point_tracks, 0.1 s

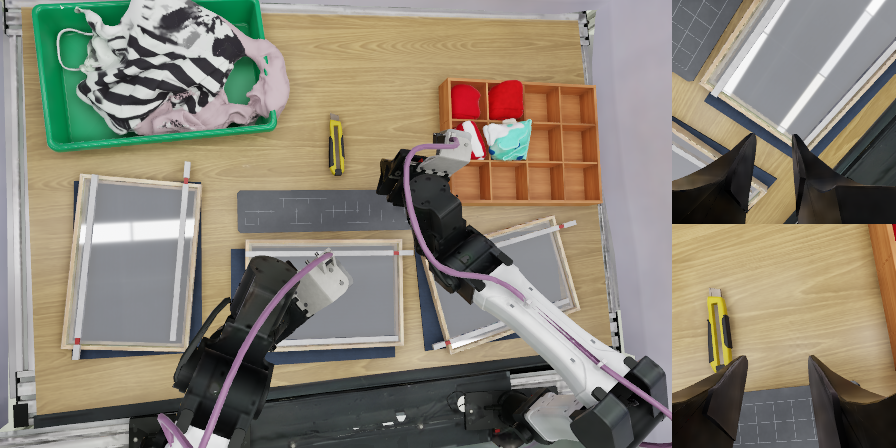R 112 -104 803, -10 -80 59, 95 10 30, 49. L -84 114 688, 27 -23 93, 64 77 0, 27. Camera 864, 18 -7 -98
0: (414.4, 219.2, 0.732)
1: (382.1, 161.4, 0.792)
2: (418.6, 166.9, 0.813)
10: (241.8, 337.8, 0.576)
11: (289.5, 313.0, 0.688)
12: (269.1, 288.6, 0.688)

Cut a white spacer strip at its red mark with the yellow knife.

0: (377.1, 202.2, 0.741)
1: (349.4, 146.2, 0.803)
2: (386.7, 149.9, 0.817)
10: (247.7, 335.1, 0.587)
11: (281.5, 330.1, 0.704)
12: (273.5, 300.3, 0.705)
